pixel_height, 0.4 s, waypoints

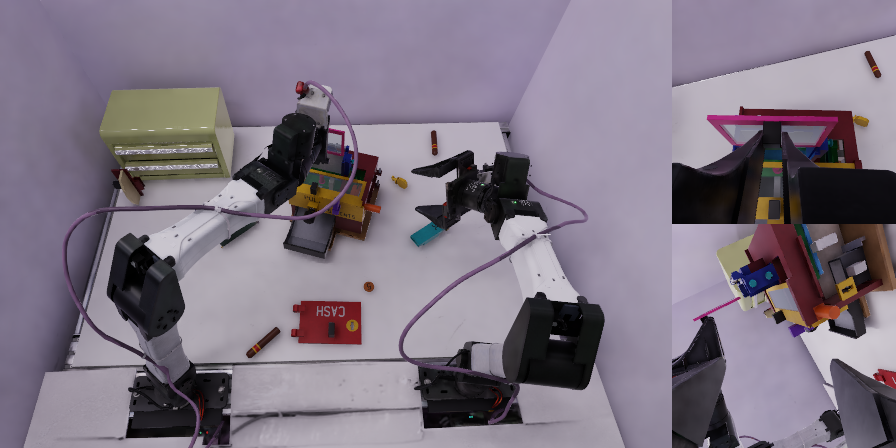R 191 730 520, -60 49 63, 19 86 -48, 87. L -27 668 618, 26 26 93, 96 0 -27, 14. Camera 958, 1 86 51, 100 -1 0

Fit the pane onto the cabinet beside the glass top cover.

R421189229500500500501 L320137284499500501486
